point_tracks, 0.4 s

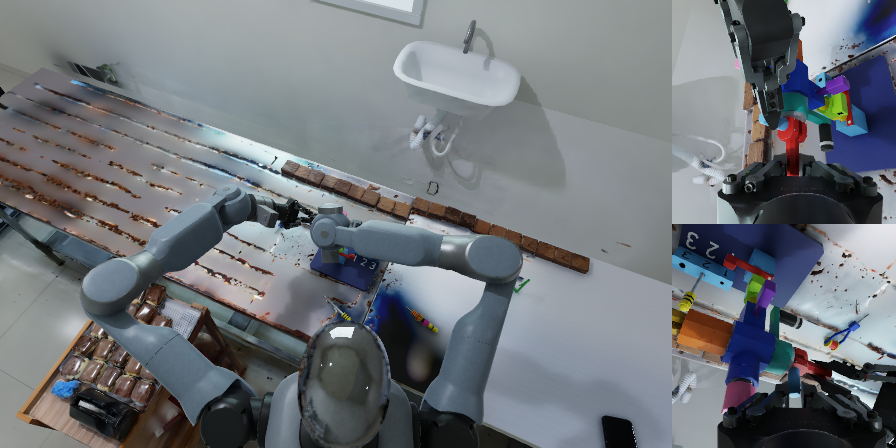R -34 -26 1226, -8 -15 99, -100 4 -7, 12. L -65 -21 1266, 69 10 72, -33 92 20, 14. Camera 1229, 2 -56 -83
0: (327.0, 220.9, 1.108)
1: (330.1, 215.1, 1.227)
2: (319.3, 215.5, 1.225)
10: (284.8, 212.9, 1.180)
11: (313.2, 222.4, 1.270)
12: (316.7, 212.3, 1.263)

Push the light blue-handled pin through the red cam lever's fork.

0: (328.1, 221.9, 1.095)
1: (333.1, 216.0, 1.215)
2: (318.3, 216.6, 1.212)
10: (281.1, 212.5, 1.171)
11: (309.6, 224.0, 1.261)
12: (314.3, 210.3, 1.252)
